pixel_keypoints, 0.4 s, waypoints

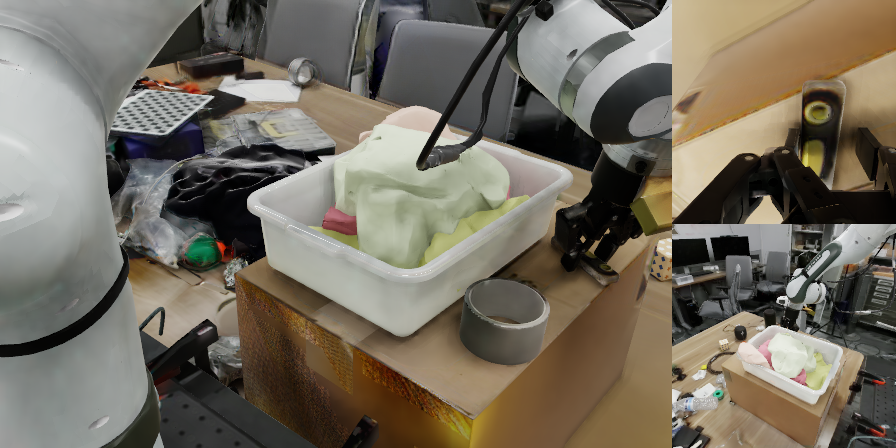R 317 43 843, -10 73 68, -93 17 -32, 42. Camera 727, 0 -87 -49

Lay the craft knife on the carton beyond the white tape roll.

R825332389801457401760469401
